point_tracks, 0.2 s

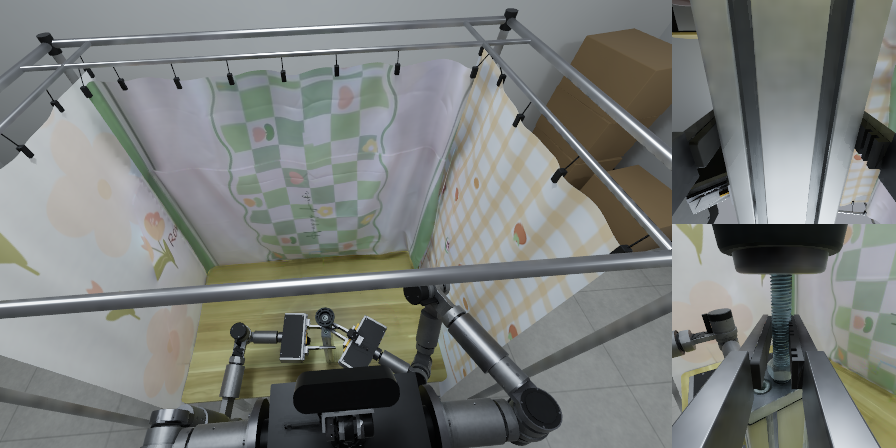R -32 314 959, -86 -39 33, 52 -68 53, 11. L -14 399 1066, 100 0 -2, 1 -78 62, 61. Camera 1294, -2 -62 -79
0: (359.4, 343.3, 0.919)
1: (323.3, 327.6, 0.951)
2: (328.5, 319.2, 0.967)
10: (298.0, 337.3, 1.069)
11: (332.3, 326.1, 1.091)
12: (331.8, 349.4, 1.041)

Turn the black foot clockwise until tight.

0: (359.7, 343.2, 0.918)
1: (321.1, 331.6, 0.943)
2: (330.7, 316.0, 0.973)
10: (298.0, 337.2, 1.069)
11: (332.2, 331.7, 1.079)
12: (331.9, 343.2, 1.054)
